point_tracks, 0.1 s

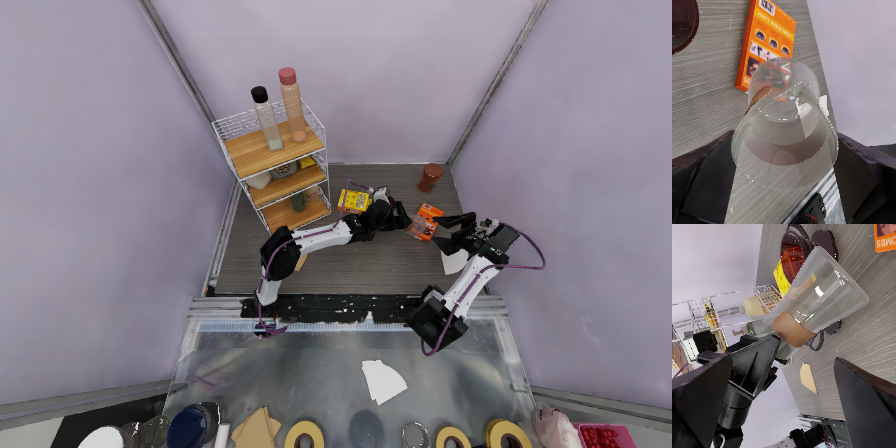R 357 16 813, -31 -50 81, 24 78 57, 86. L 244 -11 884, 71 -28 64, 65 -8 -76, 72. Camera 951, -2 -49 -87
0: (463.0, 248.4, 0.716)
1: (437.5, 216.4, 0.782)
2: (437.1, 239.7, 0.843)
10: (381.3, 230.4, 0.807)
11: (410.4, 219.9, 0.849)
12: (389.9, 222.1, 0.919)

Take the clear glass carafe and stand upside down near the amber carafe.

0: (460.3, 254.8, 0.723)
1: (436.9, 220.6, 0.780)
2: (426.0, 245.2, 0.836)
10: (383.4, 228.9, 0.796)
11: (408.8, 216.7, 0.845)
12: (397.7, 218.2, 0.886)
